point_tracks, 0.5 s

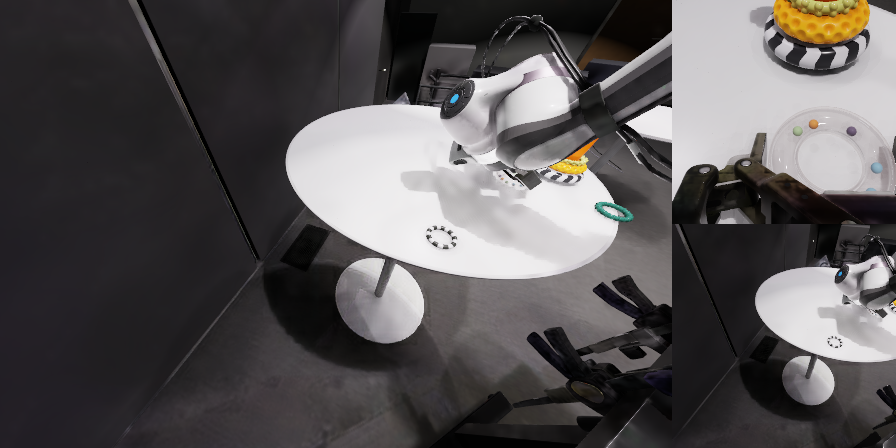R 492 -128 566, 80 28 53, 20 71 -67, 88. Camera 329, 1 -69 -73
0: (500.6, 157.0, 0.503)
1: (502.9, 166.5, 0.603)
2: (534.1, 188.8, 0.530)

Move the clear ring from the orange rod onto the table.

0: (501.5, 154.8, 0.500)
1: (503.4, 165.0, 0.600)
2: (534.7, 187.3, 0.528)
